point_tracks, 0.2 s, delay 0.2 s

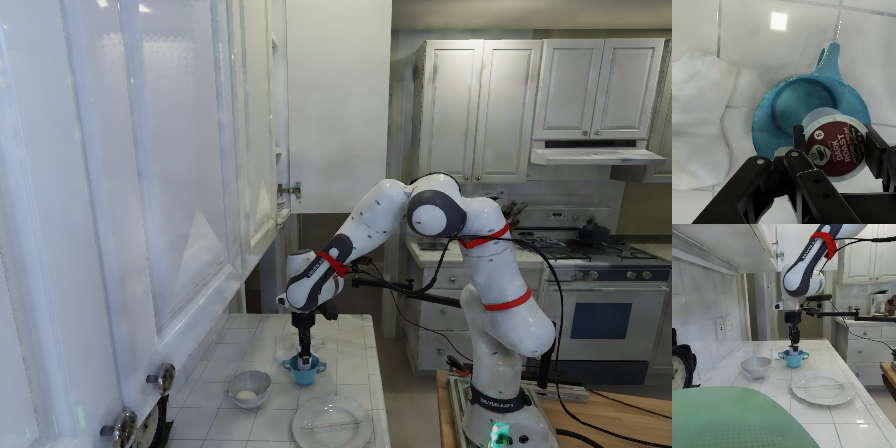R -96 418 1127, 2 98 21, 14 21 -97, 44. Camera 758, 0 -97 -23
0: (303.8, 321.8, 1.101)
1: (304.8, 351.3, 1.157)
2: (306.1, 362.8, 1.096)

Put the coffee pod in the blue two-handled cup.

0: (303.3, 332.5, 1.117)
1: (304.6, 364.1, 1.157)
2: (305.1, 368.8, 1.133)
